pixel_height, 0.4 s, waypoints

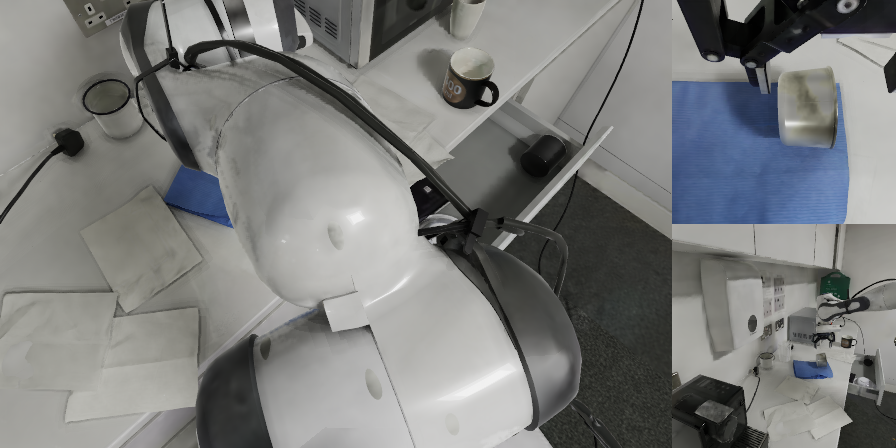R -110 598 486, 5 100 -2, 94 -6 -34, 87. Camera 741, 0 89 46, 100 0 0

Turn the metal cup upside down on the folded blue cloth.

R273135122500500500501
